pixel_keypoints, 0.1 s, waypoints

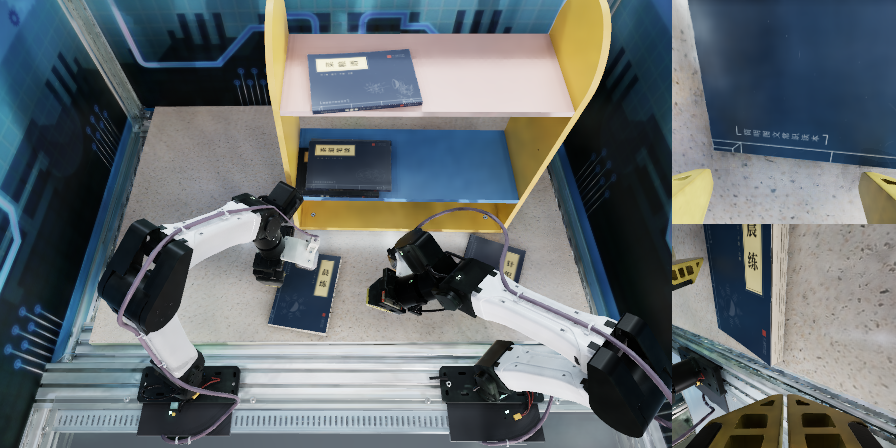R 72 158 890, -65 33 69, 75 40 52, 0. L -130 86 1010, 7 43 90, -15 90 -41, 75. Camera 945, -1 -50 -86

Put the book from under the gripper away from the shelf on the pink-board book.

R571601501523618501530623502 L424535474438592478439536476
